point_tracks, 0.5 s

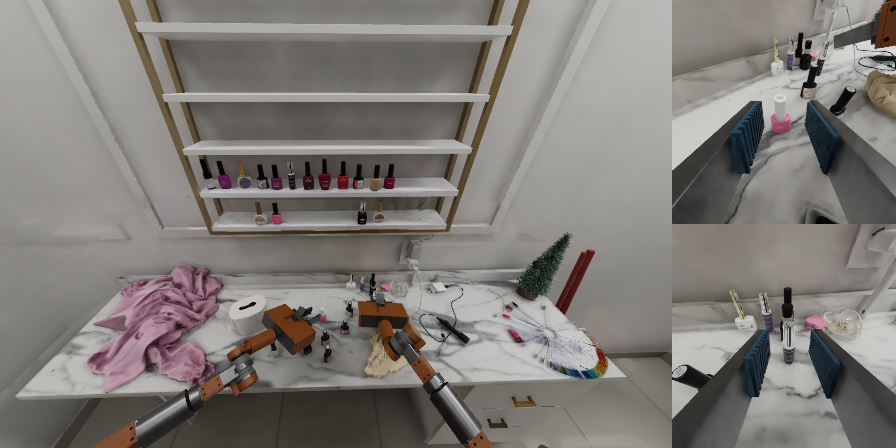R 159 290 852, 5 -14 99, 100 4 -4, 34. L -84 329 793, 59 -1 81, 75 36 -55, 34. Base. Camera 811, 0 -84 -55
0: (381.6, 315.3, 0.733)
1: (369.8, 298.0, 0.853)
2: (383.6, 298.7, 0.851)
10: (287.4, 327.5, 0.697)
11: (318.2, 319.0, 0.778)
12: (307.8, 310.3, 0.808)
base: (0.000, 0.000, 0.000)

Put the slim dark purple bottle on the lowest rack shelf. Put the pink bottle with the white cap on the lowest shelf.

0: (380.5, 312.5, 0.759)
1: (369.1, 296.0, 0.879)
2: (382.6, 296.8, 0.876)
10: (291.4, 324.8, 0.723)
11: (321.1, 317.2, 0.803)
12: (311.1, 308.7, 0.834)
base: (0.000, 0.000, 0.001)
